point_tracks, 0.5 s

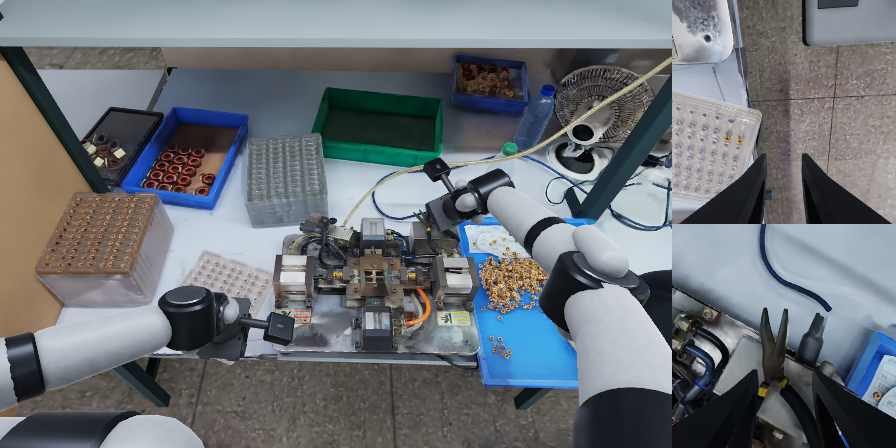R 223 -16 949, -23 19 95, 88 -38 29, 35. L -176 217 733, 0 63 77, -7 77 -63, 22. Camera 877, 0 -62 -78
0: (462.7, 204.4, 0.835)
1: (425.1, 221.3, 0.942)
2: (444.8, 212.3, 0.957)
10: (220.4, 316.6, 0.641)
11: (232.1, 360.5, 0.720)
12: (237.3, 337.4, 0.747)

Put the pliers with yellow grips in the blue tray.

0: (456.2, 210.1, 0.857)
1: (419.5, 226.2, 0.963)
2: (438.9, 217.3, 0.979)
10: (200.1, 311.0, 0.662)
11: (211.2, 353.5, 0.742)
12: (218.9, 331.4, 0.768)
